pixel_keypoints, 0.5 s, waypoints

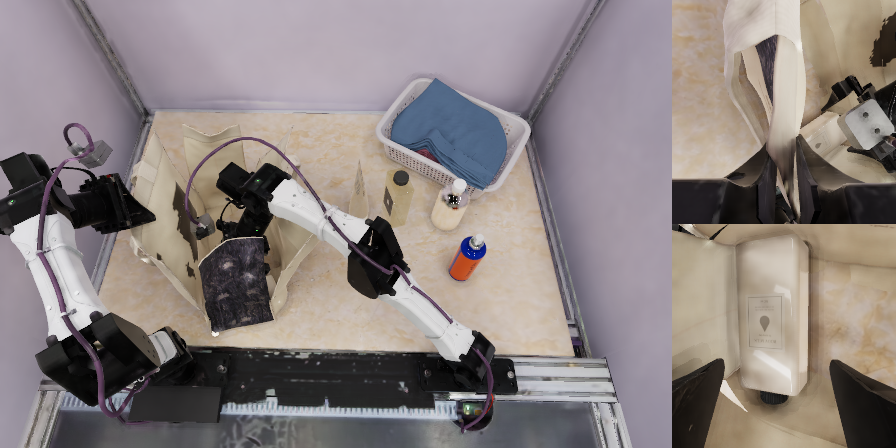R -198 102 928, -49 78 39, -31 -57 76, 87. L -372 -17 825, 39 -23 89, 90 -13 -42, 13. Camera 965, -1 -48 -88

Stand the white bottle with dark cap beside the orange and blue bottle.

R436549559419635548412588555 L256509500315486503307488497
